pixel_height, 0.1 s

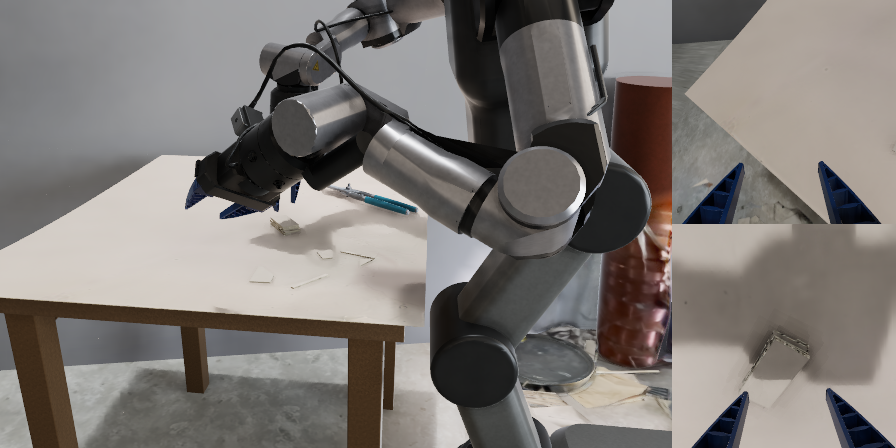R -106 418 1222, -8 100 4, -49 -1 -87, 56. L -187 308 861, -65 56 51, 76 44 48, 53. Camera 483, 0 36 93, 100 0 0

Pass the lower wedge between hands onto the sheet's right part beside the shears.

R285202071502458507500 L216218159475542516501
